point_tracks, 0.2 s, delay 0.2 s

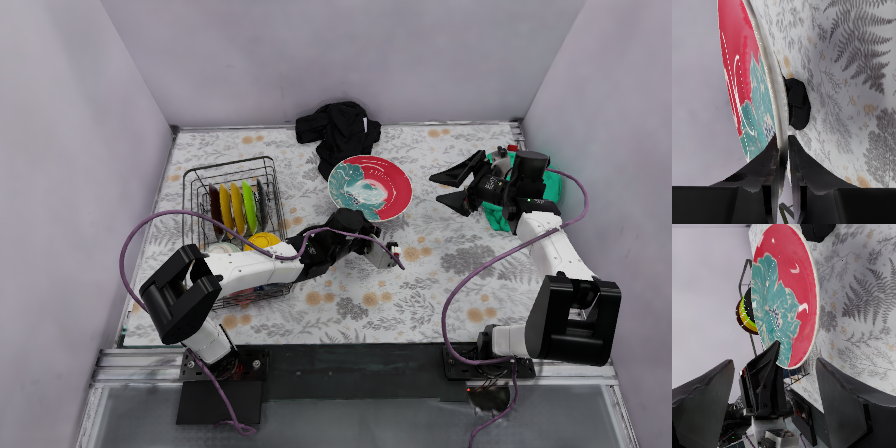R 238 -85 897, -66 -35 66, 39 60 70, 67. L 58 -20 945, 56 -33 76, -20 84 51, 6. Camera 960, -3 -51 -86
0: (487.7, 203.2, 0.818)
1: (435.8, 173.8, 0.867)
2: (443.3, 199.0, 0.928)
10: (331.6, 233.0, 0.854)
11: (358.7, 220.2, 0.951)
12: (361.2, 211.1, 0.938)

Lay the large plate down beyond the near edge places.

0: (487.7, 203.2, 0.818)
1: (435.8, 173.9, 0.867)
2: (443.3, 199.0, 0.928)
10: (334.8, 226.6, 0.841)
11: (364.5, 207.4, 0.928)
12: (365.8, 200.5, 0.916)
